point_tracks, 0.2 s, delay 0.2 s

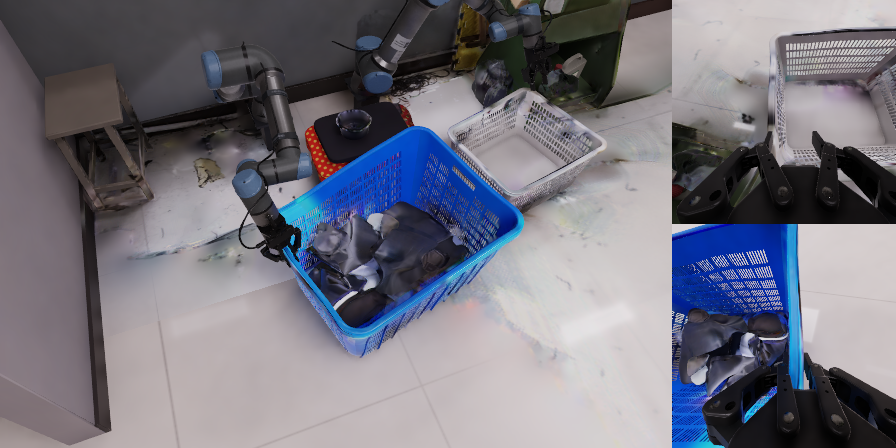R -134 111 1483, 36 75 56, -82 54 -19, 25. L 844 -573 2020, 32 84 44, -85 46 -26, 63. Camera 1650, -1 -57 -82
0: (275.1, 231.5, 1.416)
1: (298.2, 256.5, 1.487)
2: (285.8, 264.6, 1.479)
10: (535.2, 57.4, 1.968)
11: (531.8, 89.9, 2.009)
12: (546.5, 82.2, 2.031)

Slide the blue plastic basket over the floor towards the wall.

0: (275.3, 232.5, 1.421)
1: (295.0, 259.5, 1.490)
2: (289.5, 263.2, 1.486)
10: (535.2, 57.4, 1.968)
11: (531.7, 89.9, 2.009)
12: (546.6, 82.2, 2.031)
